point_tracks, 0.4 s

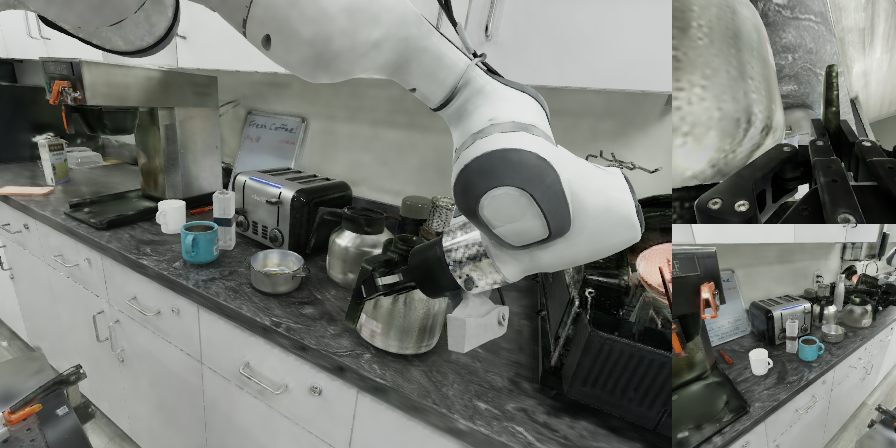R 46 111 527, -66 39 64, -71 -6 -70, 14. Camera 396, 9 -94 -34
0: (428.0, 271.3, 0.450)
1: (371.7, 292.8, 0.539)
2: (357.6, 294.5, 0.515)

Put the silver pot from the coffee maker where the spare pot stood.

0: (428.1, 282.8, 0.461)
1: (370.2, 299.3, 0.547)
2: (362.0, 300.7, 0.533)
